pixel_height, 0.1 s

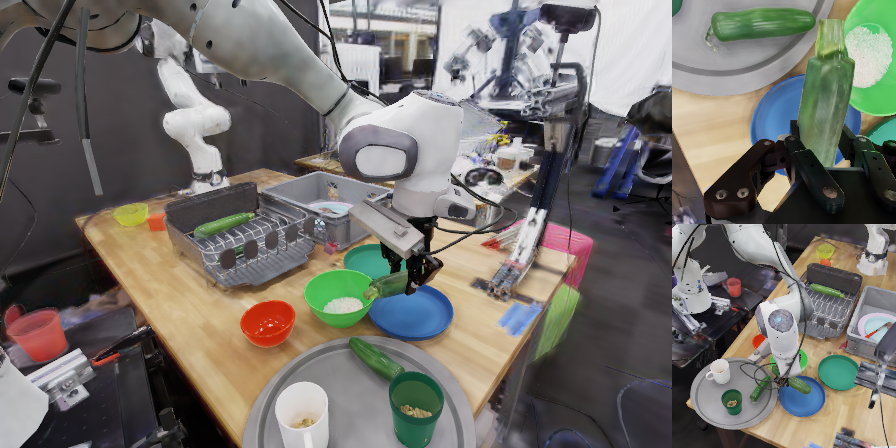R 109 384 535, -8 99 13, -56 -15 82, 41. Camera 502, -2 43 90, 100 5 0

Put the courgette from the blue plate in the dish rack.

R402282118500500500460
